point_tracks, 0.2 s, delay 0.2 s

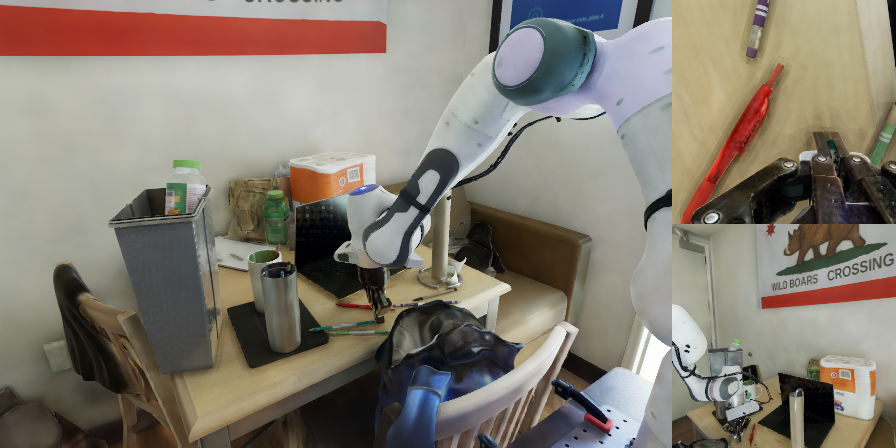R 110 236 967, 14 91 38, 29 33 -90, 7. Camera 586, -3 -93 -36
0: (374.6, 276.7, 0.921)
1: (377.6, 314.8, 0.979)
2: (381.8, 320.7, 0.955)

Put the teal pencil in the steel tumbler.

0: (374.7, 246.1, 0.892)
1: (378.2, 288.2, 0.946)
2: (381.4, 292.1, 0.928)
